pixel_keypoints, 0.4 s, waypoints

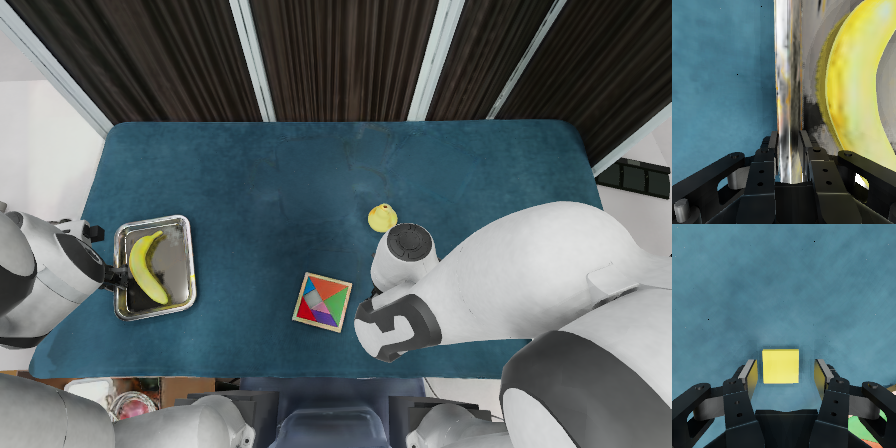R 112 161 853, 0 41 91, -67 68 -30, 51. L -526 145 859, -1 42 91, 97 -21 11, 17. Camera 877, 0 -40 -92

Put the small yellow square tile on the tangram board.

R553580518556583517537618515 L318605446347622452338623455
